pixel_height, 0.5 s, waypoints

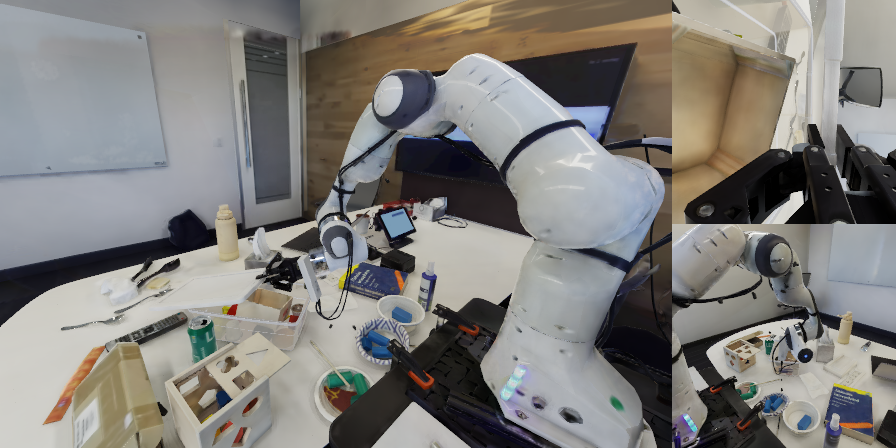R -220 451 731, -94 31 -10, -32 -94 8, 14. Camera 610, 1 34 94, 100 -3 0

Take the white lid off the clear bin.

R262280163501499505486
